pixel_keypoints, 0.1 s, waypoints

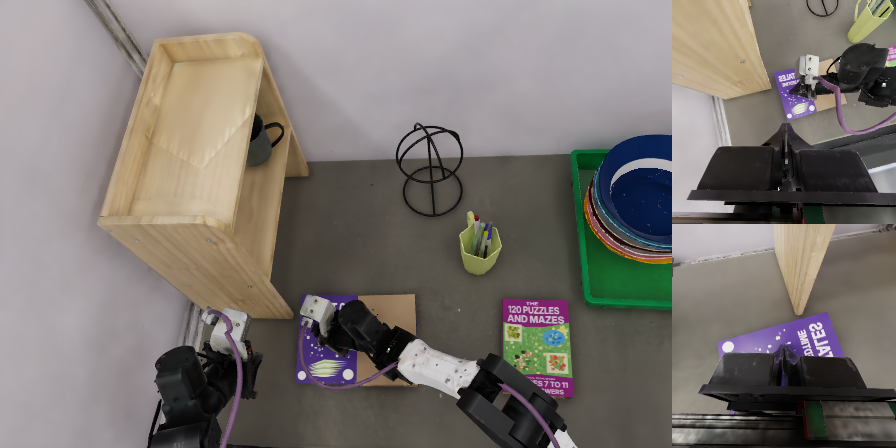R -39 238 1148, -77 -1 64, 34 -85 40, 0. L -139 231 926, 37 -41 83, 93 18 -32, 0. Camera 1154, -17 -46 -87

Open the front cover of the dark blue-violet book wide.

R529673472482665475486652475 L380767490419693493408689492
